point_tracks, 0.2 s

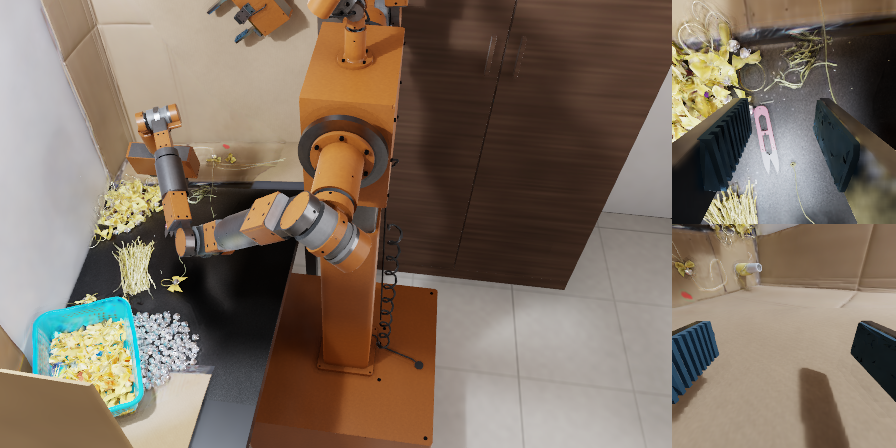R -282 -516 1522, -77 33 55, -62 -58 -52, 88. L -429 -113 1588, 2 40 92, 100 8 -5, 41. Camera 1196, 0 -68 -74
0: (258.9, -1.6, 1.457)
1: (241.2, 39.2, 1.550)
2: (211.0, 7.4, 1.494)
10: (163.6, 159.6, 1.478)
11: (187.4, 182.8, 1.587)
12: (165.2, 181.1, 1.590)

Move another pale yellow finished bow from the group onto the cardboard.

0: (258.9, -1.7, 1.457)
1: (241.2, 39.2, 1.550)
2: (210.9, 7.4, 1.494)
10: (131.7, 209.2, 1.419)
11: (157.1, 235.2, 1.520)
12: (133.2, 235.3, 1.520)
